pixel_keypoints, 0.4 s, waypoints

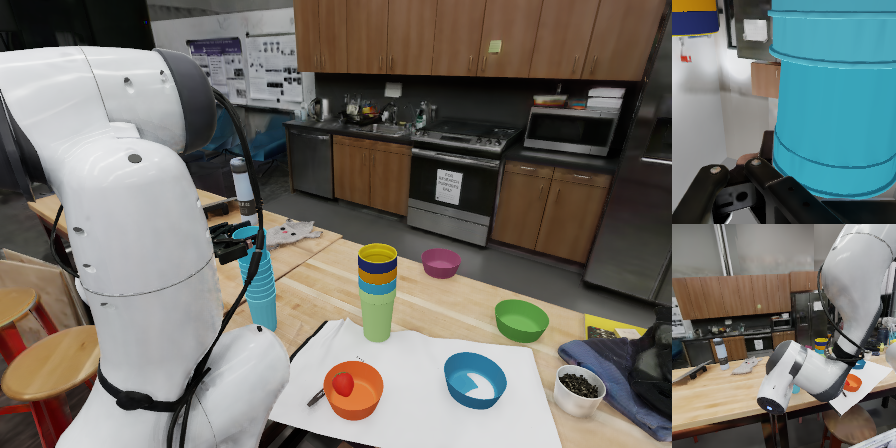R -184 16 837, 85 -33 41, -51 -36 78, 75. Camera 653, -4 -90 -43

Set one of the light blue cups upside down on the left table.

R348479453408458471400451445
